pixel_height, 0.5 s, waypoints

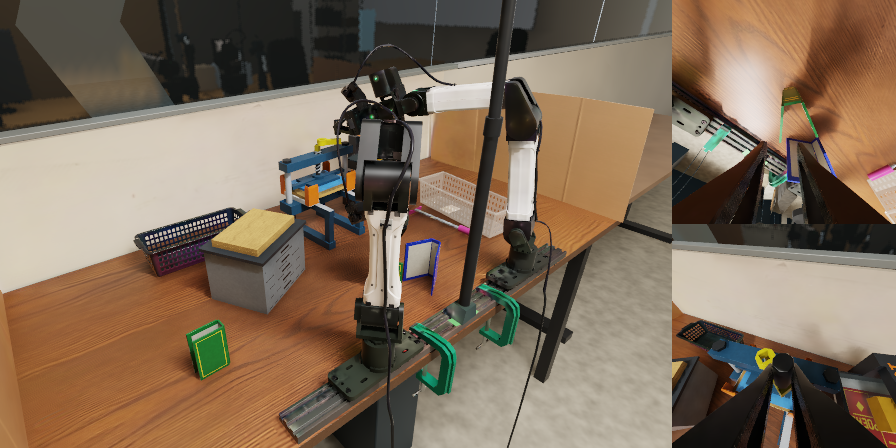R 7 318 1177, -78 38 49, 53 -1 85, 18. L 122 496 837, 1 100 0, 12 0 99, 33. Camera 646, 0 47 88, 100 1 0

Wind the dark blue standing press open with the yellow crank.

R340125334500499502482 L390243150500500500499
